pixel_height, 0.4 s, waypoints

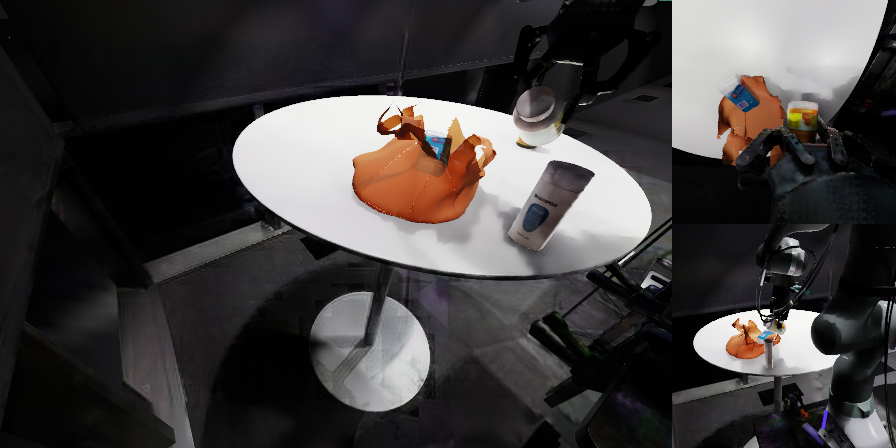R 293 101 390, -13 98 -12, 65 -1 -76, 54. Camera 253, 2 62 78, 100 -4 0

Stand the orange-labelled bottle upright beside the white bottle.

R571148117450492558460
